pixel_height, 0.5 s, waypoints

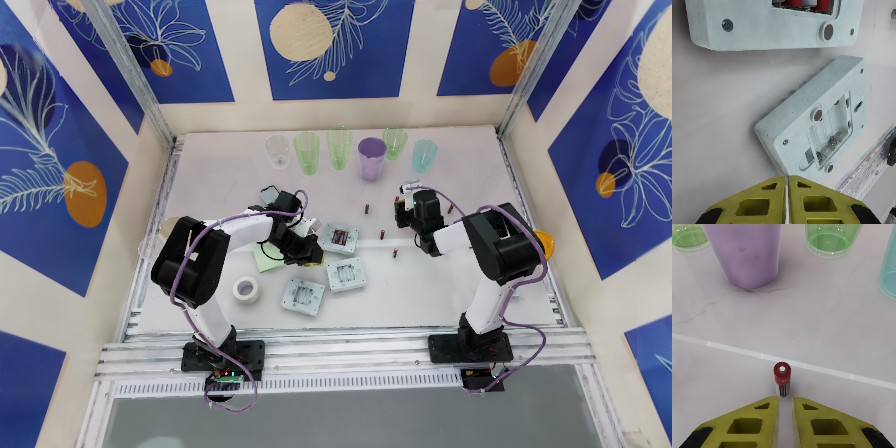R 186 919 625, -24 52 82, 96 0 28, 6. L -54 917 431, 64 76 -13, 75 -65 -12, 0. Camera 971, -1 86 52, 100 1 0

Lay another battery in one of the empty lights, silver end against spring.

R402203052500500500499 L320261058500501498500
